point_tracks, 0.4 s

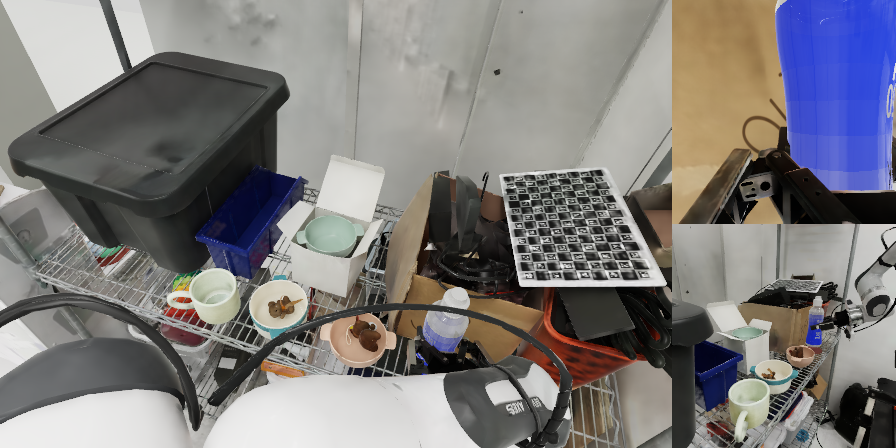R 188 200 754, -3 -42 91, -100 -2 -4, 63. Camera 800, 2 -71 -70
0: (456.7, 382.5, 0.645)
1: (459.7, 332.7, 0.756)
2: (415.2, 332.3, 0.753)

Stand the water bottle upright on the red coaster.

0: (459.0, 391.5, 0.654)
1: (452.5, 339.7, 0.762)
2: (429.5, 339.5, 0.762)
